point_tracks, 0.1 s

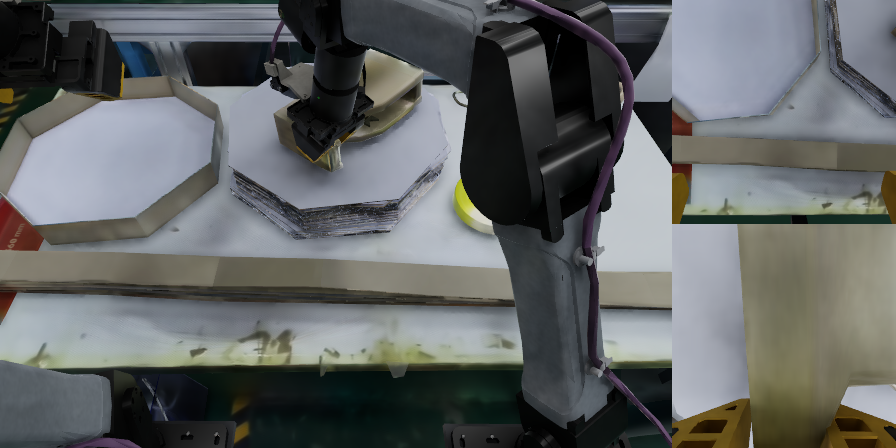R -18 -115 635, -14 46 88, 71 -57 41, 28. L -274 -131 417, 0 18 98, 100 -3 0, 93. Camera 551, 0 -61 -80
0: (335.0, 86.1, 0.530)
1: (312.1, 154.5, 0.625)
2: (335.5, 138.5, 0.645)
10: (-57.3, 4.2, 0.299)
11: (112.4, 87.5, 0.417)
12: (-3.5, 90.7, 0.417)

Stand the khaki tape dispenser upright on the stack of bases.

0: (346.4, 74.7, 0.514)
1: (323.9, 141.8, 0.613)
2: (333.7, 135.4, 0.622)
